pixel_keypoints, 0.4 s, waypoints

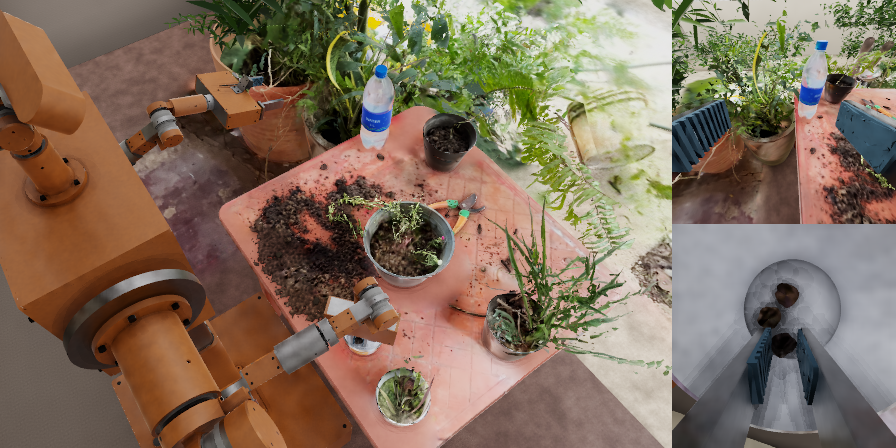R 55 272 1193, 0 53 85, 97 22 -13, 19. L -172 -333 1274, 76 -29 58, 59 69 -42, 88. Camera 1189, 0 -53 -85

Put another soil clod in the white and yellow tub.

R526643499513667500534675498 L391315500444323500421286500
